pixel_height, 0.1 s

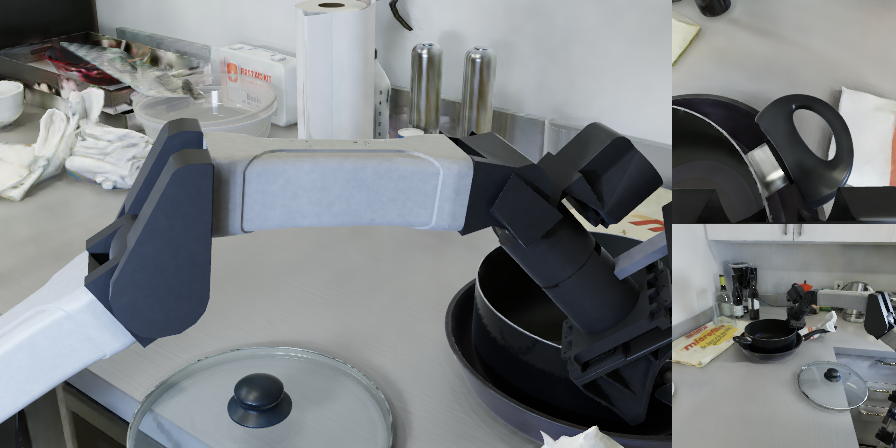R 253 434 544, 69 71 -12, -27 10 -96, 27. Camera 504, 0 44 90, 100 0 0

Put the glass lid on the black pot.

R612371099501500499499
